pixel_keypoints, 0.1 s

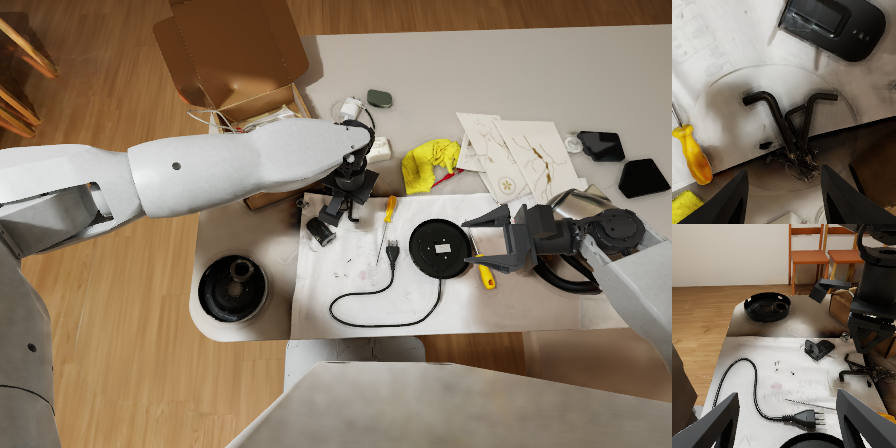R 236 31 583, -97 7 25, 1 -94 34, 60. L 30 -65 754, 2 31 95, -91 -39 15, 43. Base. Head 0 70. Camera 781, -1 -34 -94

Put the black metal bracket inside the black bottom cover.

R709520500636562498631493501 L507437478496462483519479482 B500500500
